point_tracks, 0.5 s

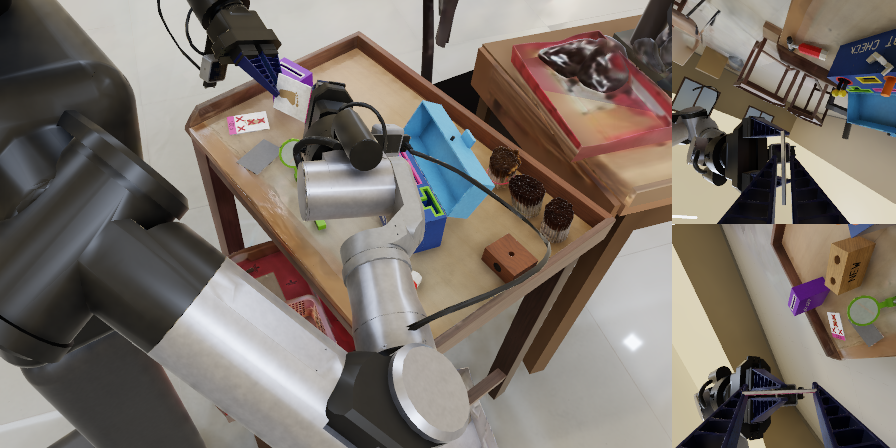R -35 -175 892, -14 -49 86, -20 87 46, 55. L -92 -209 930, 51 85 -13, 62 -26 74, 13. Camera 853, 0 -62 -79
0: (322.1, 136.6, 0.788)
1: (317.6, 84.0, 0.875)
2: (308.6, 131.5, 0.909)
10: (240.6, 29.4, 0.945)
11: (284.8, 90.3, 0.942)
12: (270.1, 92.2, 0.917)

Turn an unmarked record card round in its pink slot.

0: (322.1, 136.6, 0.788)
1: (315.1, 97.1, 0.884)
2: (310.9, 119.0, 0.900)
10: (229.9, 13.5, 0.956)
11: (272.7, 75.7, 0.959)
12: (257.7, 77.1, 0.932)
